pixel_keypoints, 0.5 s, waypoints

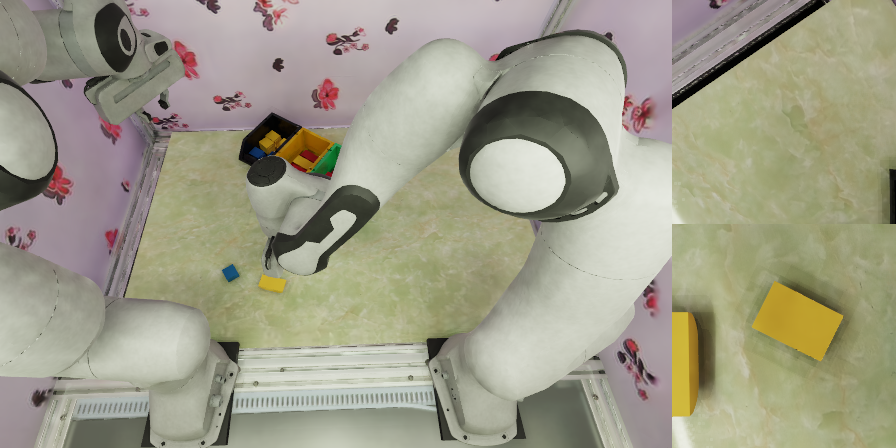R -114 51 828, 1 50 87, 22 -85 49, 55. L -401 -253 769, -1 51 86, 54 -72 43, 37. Camera 851, 0 -51 -86

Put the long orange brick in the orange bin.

R442514495444573492454528498 L293257500331318502310343498
